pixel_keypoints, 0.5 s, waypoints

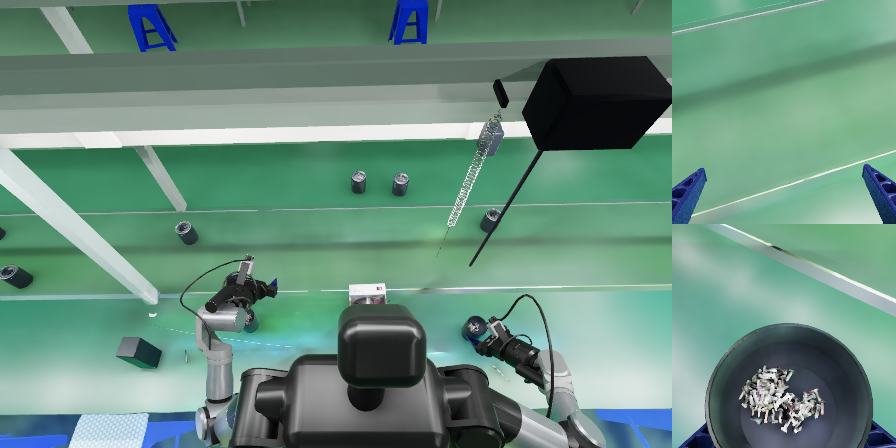R 491 374 1291, -48 -23 84, 80 -52 31, 69. L -258 181 1252, 22 -32 92, 97 21 -16, 103. Camera 1345, -3 -55 -83

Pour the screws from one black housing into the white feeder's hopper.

R666679488630662491643645486 L411607496446588487415573497
